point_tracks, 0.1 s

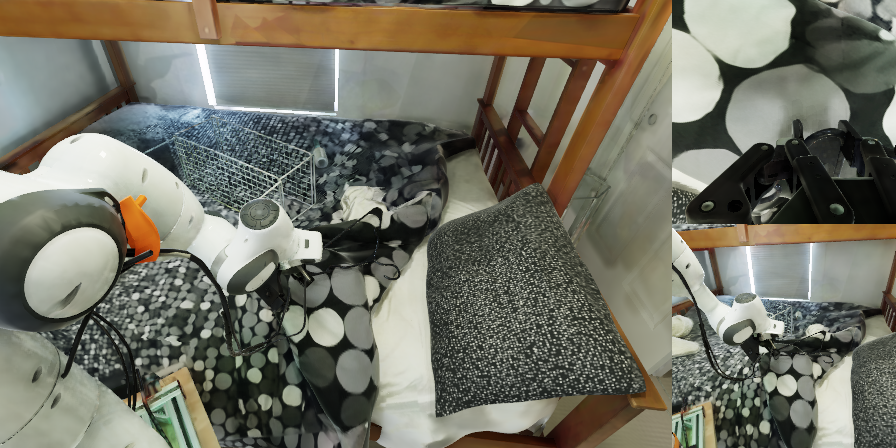R -99 135 927, 10 45 89, -70 -60 38, 34. Camera 906, 0 -76 -65
0: (288.0, 259.2, 0.820)
1: (305.1, 282.9, 0.916)
2: (291.3, 269.2, 0.937)

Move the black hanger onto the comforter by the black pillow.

0: (287.5, 260.6, 0.818)
1: (300.3, 279.9, 0.920)
2: (295.1, 274.7, 0.928)
